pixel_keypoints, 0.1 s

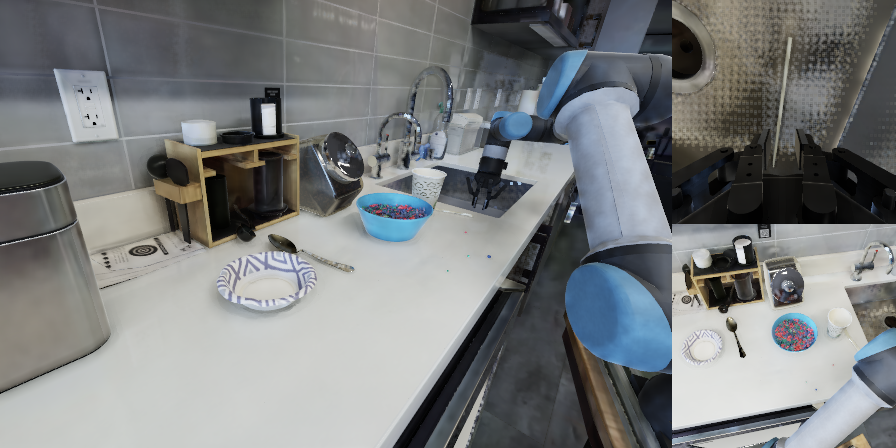R 497 -70 1122, -20 96 19, 86 27 -44, 24. Camera 476, 5 -91 -41

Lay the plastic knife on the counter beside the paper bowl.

R652408467636459466647463472
